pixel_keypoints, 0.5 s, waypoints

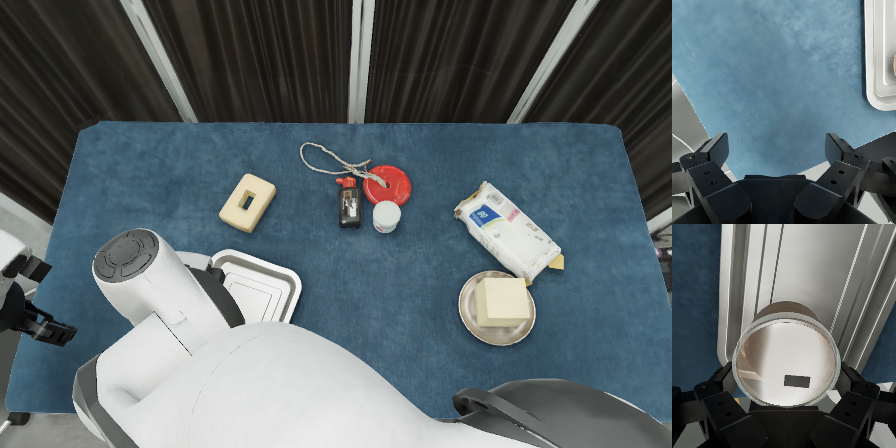R -219 206 756, -1 53 85, 99 12 -7, 82. L -442 146 706, 1 35 94, 89 43 -17, 85. Camera 859, -1 -37 -93

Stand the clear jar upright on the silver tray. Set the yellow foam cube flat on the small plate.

R344642504346677502382685506 L156626505239675501185625505
